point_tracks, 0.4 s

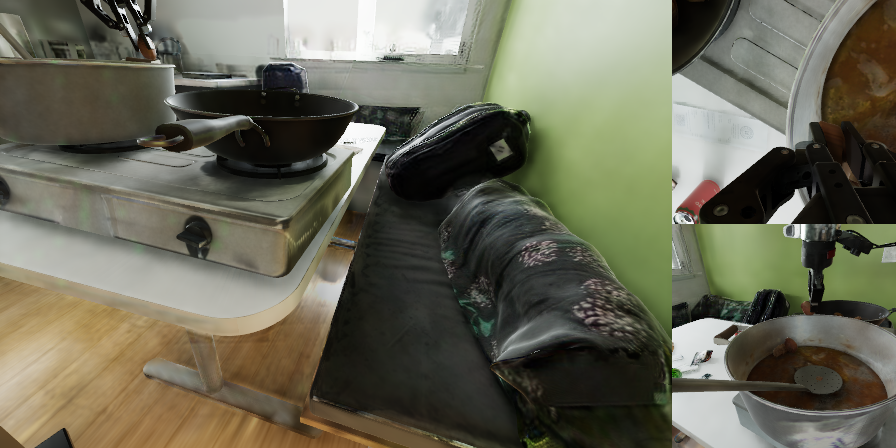R -402 -374 563, 18 82 54, -97 25 -6, 20. Camera 287, 5 -87 -50
0: (105.3, -33.6, 0.499)
1: (151.9, 41.6, 0.565)
2: (132.2, 45.6, 0.562)

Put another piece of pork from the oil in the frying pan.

0: (112.0, -70.9, 0.447)
1: (156.1, 17.5, 0.510)
2: (145.3, 19.6, 0.509)
